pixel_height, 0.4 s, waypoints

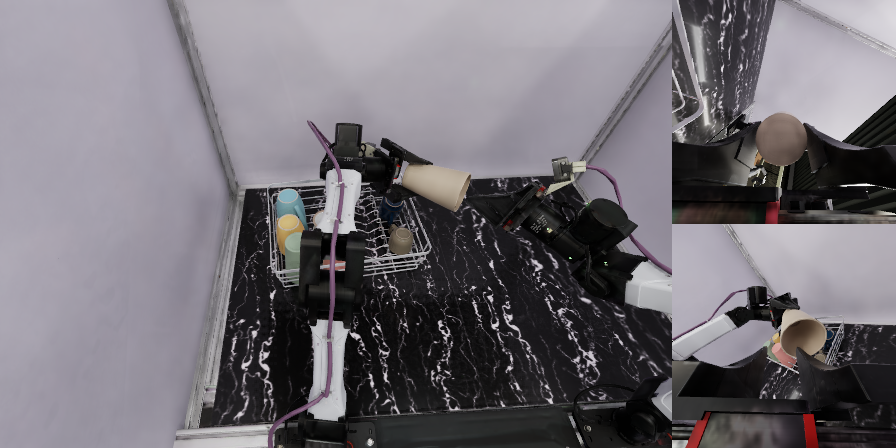R 281 506 489, -67 -14 73, 56 54 62, 47. L 189 550 598, 91 30 30, 18 -91 37, 68. Camera 836, 0 77 64, 100 0 0

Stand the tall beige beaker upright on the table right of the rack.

R478199328500500500499 L419177283500499501459
